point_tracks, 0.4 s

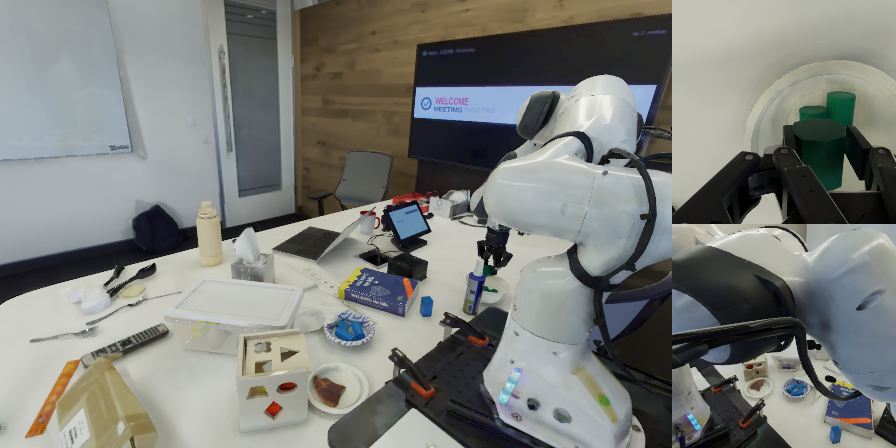R 557 166 1233, -4 94 35, 39 34 -86, 40. Camera 659, 3 -94 -34
0: (496.3, 239.2, 1.191)
1: (483.2, 266.0, 1.259)
2: (496.2, 273.5, 1.207)

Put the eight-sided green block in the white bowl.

0: (496.6, 239.4, 1.189)
1: (487.7, 268.7, 1.239)
2: (492.3, 271.3, 1.221)
